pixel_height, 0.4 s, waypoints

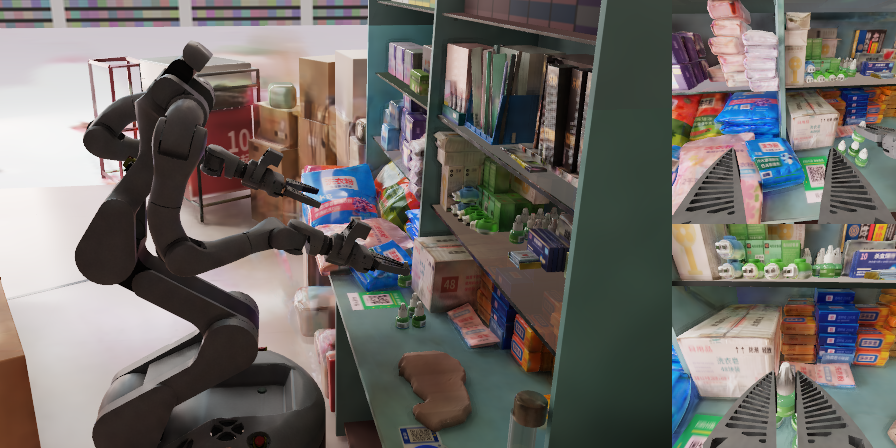R 193 796 1805, 90 38 21, 23 0 -97, 25. L -62 663 2057, 92 39 8, 7 2 -100, 119. Base. Camera 966, 0 34 94, 100 0 0

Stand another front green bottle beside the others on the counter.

R397285112500502500493 L316198303 B500500500
